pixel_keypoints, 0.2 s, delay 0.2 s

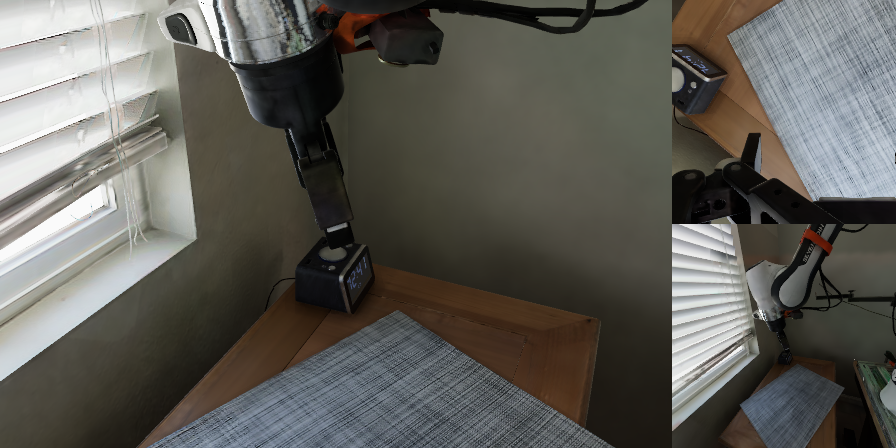R -4 -13 544, 22 71 67, 21 64 -74, 87. Camera 513, 0 -88 -48

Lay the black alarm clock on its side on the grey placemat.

R444362619464452600511546627
